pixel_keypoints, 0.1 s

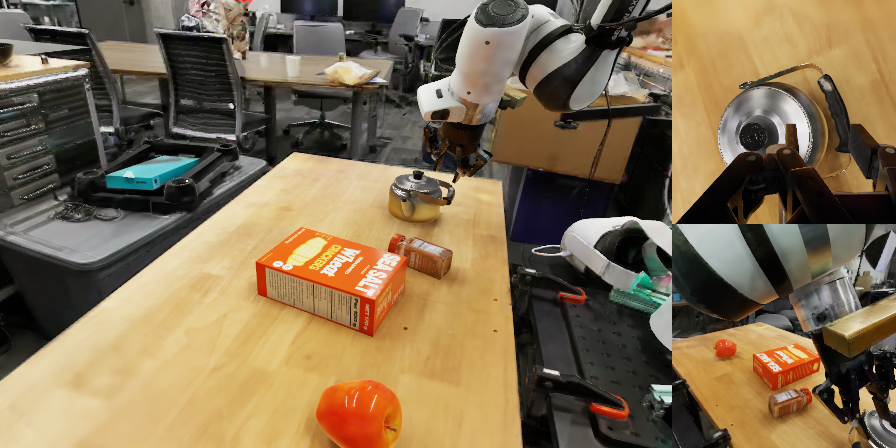R 225 -107 889, -1 53 85, 75 57 -35, 39. Camera 423, 4 -89 -46

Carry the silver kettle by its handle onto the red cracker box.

R639380459607416471631443480
